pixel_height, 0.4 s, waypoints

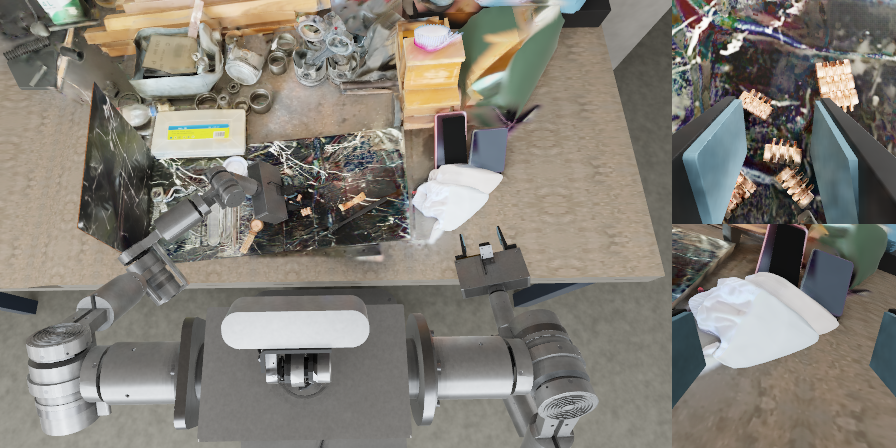R 360 1071 325, -2 37 93, 95 -29 14, 82. L -127 1183 470, 53 84 12, 20 1 -98, 31. Camera 1207, 0 95 32, 100 0 0

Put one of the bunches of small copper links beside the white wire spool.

L293201022500500500501
